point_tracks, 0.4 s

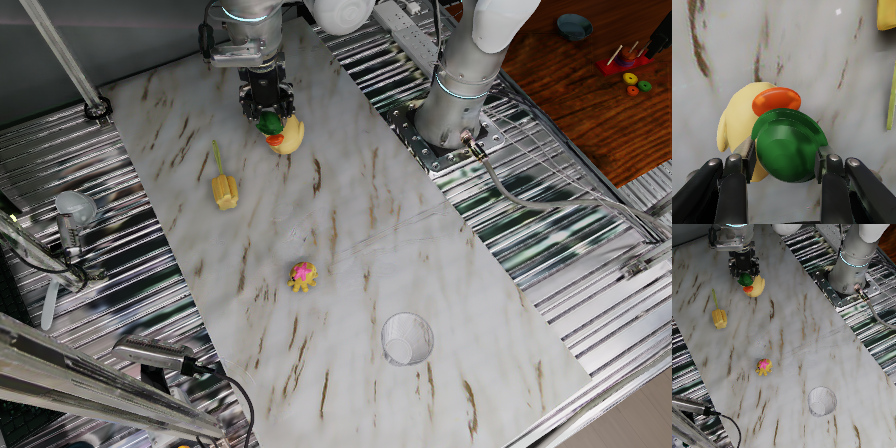R -151 -234 1032, -3 46 89, -99 8 -7, 47. Camera 896, 3 -46 -89
0: (265.1, 85.4, 0.925)
1: (285.5, 122.4, 1.034)
2: (256.8, 124.1, 1.029)

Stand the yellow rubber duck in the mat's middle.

0: (265.1, 84.8, 0.922)
1: (276.4, 122.9, 1.029)
2: (264.8, 123.5, 1.027)
